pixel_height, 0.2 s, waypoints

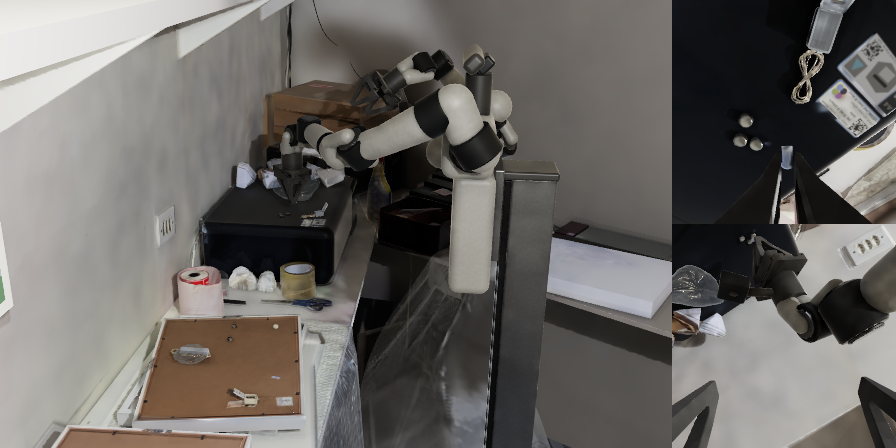R 68 423 2056, -78 62 8, -42 -43 -80, 90. L -119 682 2070, 0 100 0, 59 0 -81, 8. Camera 905, 0 34 94, 100 0 0

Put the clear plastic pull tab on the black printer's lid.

L292199223500499500492
